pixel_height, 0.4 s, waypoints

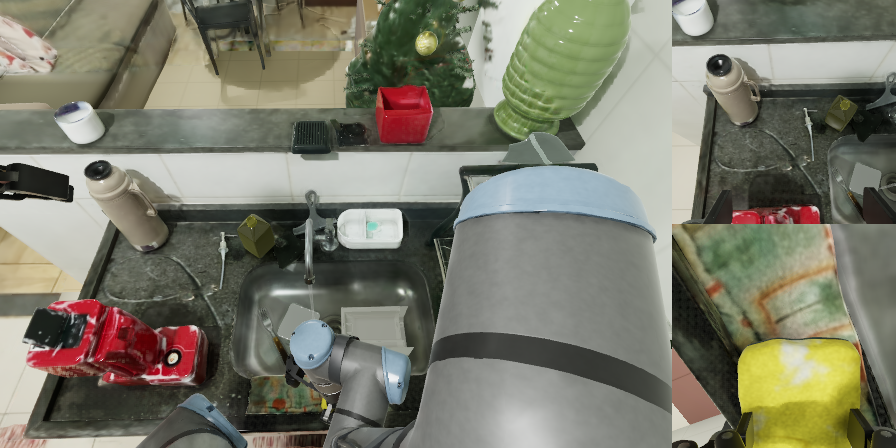R 37 880 106, 23 96 -17, 40 6 91, 63. L -372 347 273, -4 88 48, 100 3 2, 88. Camera 906, 1 83 56, 100 -1 0

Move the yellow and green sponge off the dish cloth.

R358398052500487501460
